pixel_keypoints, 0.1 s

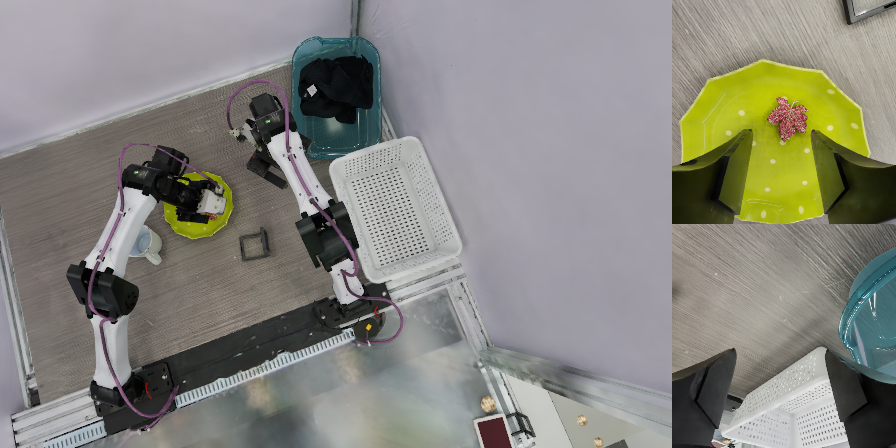R -115 -140 1027, -13 14 98, 50 -85 19, 86. L -353 -44 1097, 51 25 82, -17 97 -19, 58. Camera 1107, 0 -20 -98

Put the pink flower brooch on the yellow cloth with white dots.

R457397500444446499467392501 L340460516371503511380460514
